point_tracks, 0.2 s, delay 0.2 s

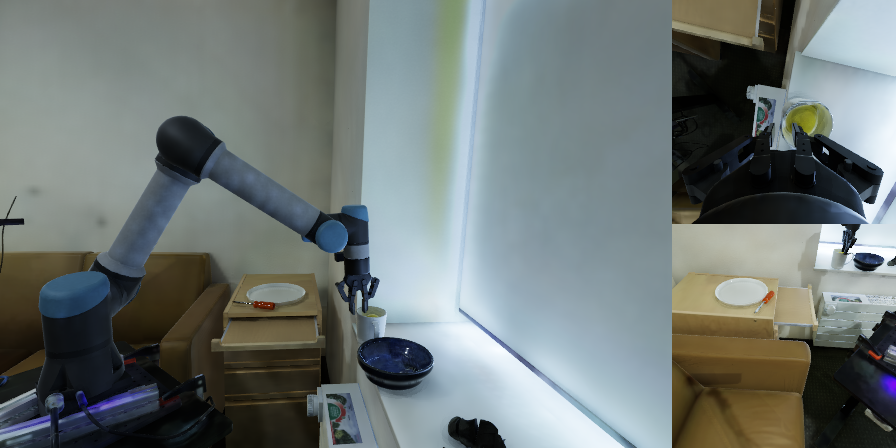R 67 247 985, 5 99 14, 95 -8 28, 28. Camera 527, 1 -99 -13
0: (357.1, 267.9, 0.968)
1: (351.0, 308.3, 0.978)
2: (366.1, 305.8, 0.992)

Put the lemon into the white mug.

0: (357.1, 275.8, 0.971)
1: (350.5, 316.0, 0.980)
2: (365.7, 313.5, 0.994)
